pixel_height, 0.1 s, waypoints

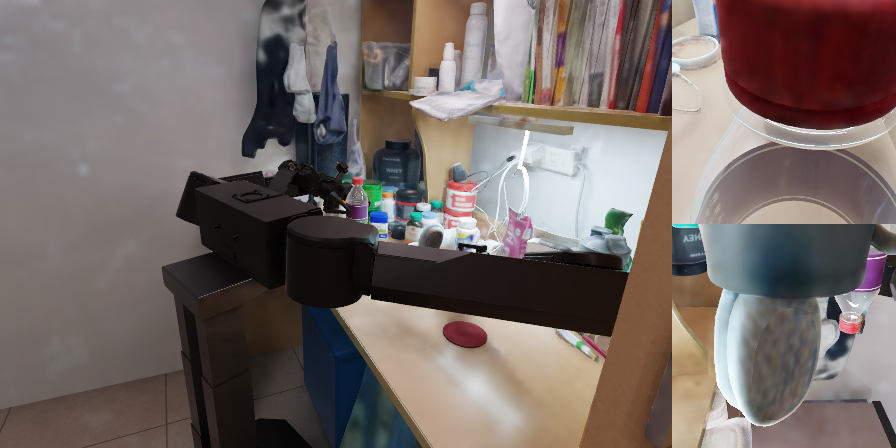R 272 405 922, -38 -11 92, -92 1 -38, 90. L 65 372 1171, 75 29 -59, -62 -1 -79, 99. Base. Camera 540, 0 34 94, 100 0 0

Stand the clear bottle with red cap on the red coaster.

R446250135501499500501 L358207168500501500500 B500500500
